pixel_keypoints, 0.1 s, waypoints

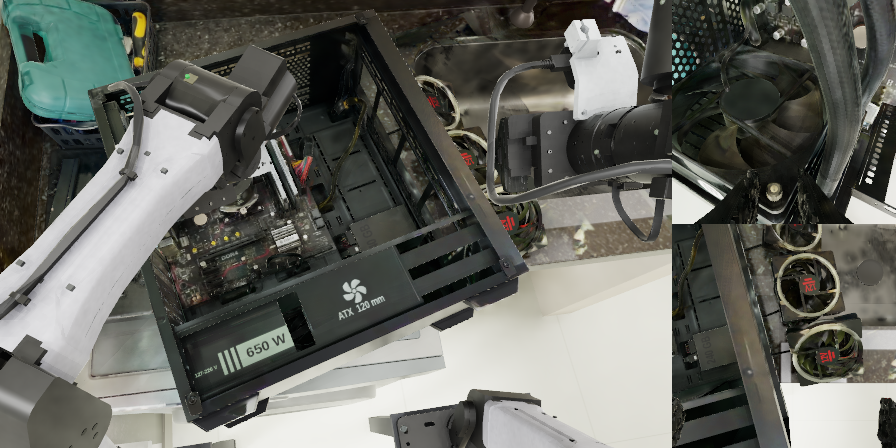R 212 -74 488, -12 -11 99, 99 -10 11, 94. L -203 -60 589, -57 3 82, 30 94 17, 21. Camera 725, 7 -38 -92

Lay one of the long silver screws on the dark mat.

R787384500 L368410500343447502332406502
